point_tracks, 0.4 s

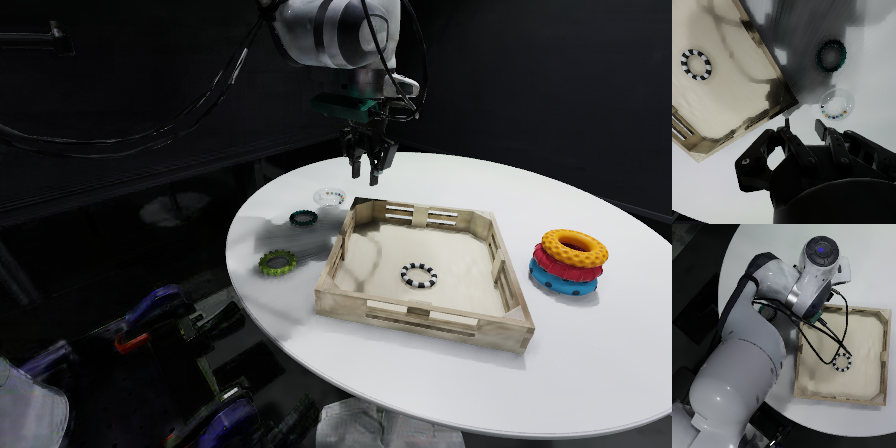R 62 -103 690, -2 85 52, -69 -39 61, 49. Camera 361, 0 -85 -52
0: (368.0, 121.0, 0.627)
1: (376.1, 181.9, 0.669)
2: (352.7, 172.4, 0.711)

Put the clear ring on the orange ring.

0: (343.5, 117.9, 0.663)
1: (353.7, 175.6, 0.704)
2: (332.8, 167.5, 0.747)
